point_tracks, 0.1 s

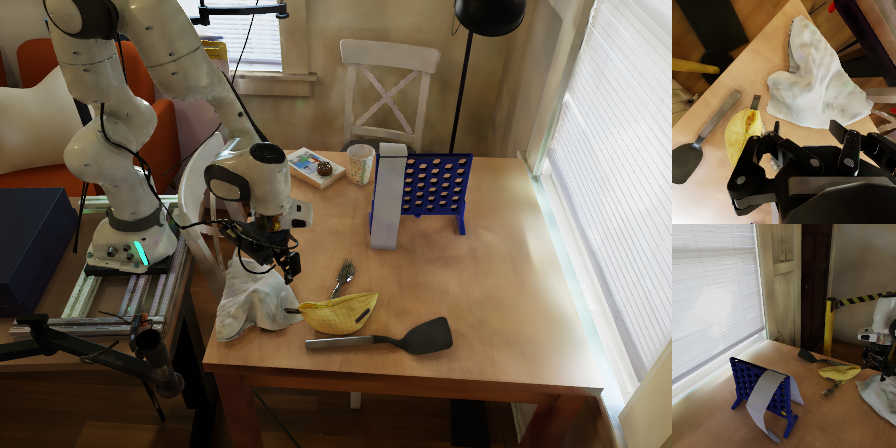R -143 117 1237, -3 76 65, -73 -46 50, 85. Camera 1009, 0 -76 -65
0: (273.6, 235.9, 1.158)
1: (291.4, 284.4, 1.210)
2: (261.8, 262.0, 1.263)

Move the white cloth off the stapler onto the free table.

0: (253.7, 243.4, 1.132)
1: (275.6, 291.3, 1.186)
2: (243.2, 270.7, 1.236)
